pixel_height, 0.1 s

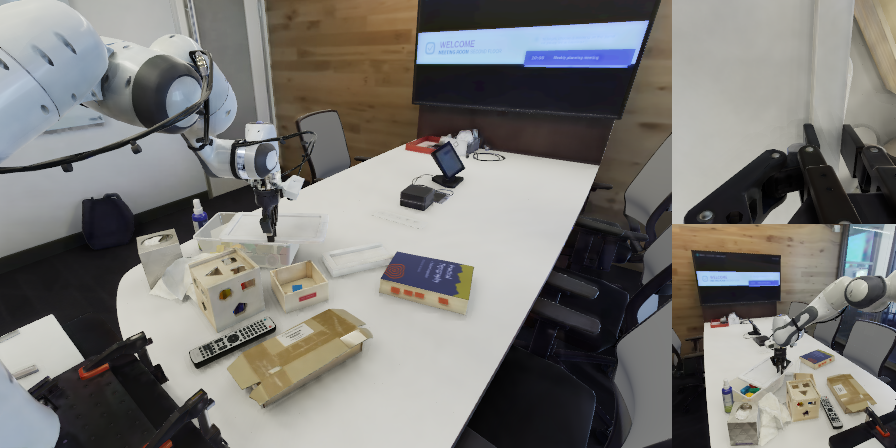R -209 515 944, 0 100 0, -6 0 -100, 23. Camera 643, -1 45 89, 100 2 0

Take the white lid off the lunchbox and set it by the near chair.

R272236129500500501481
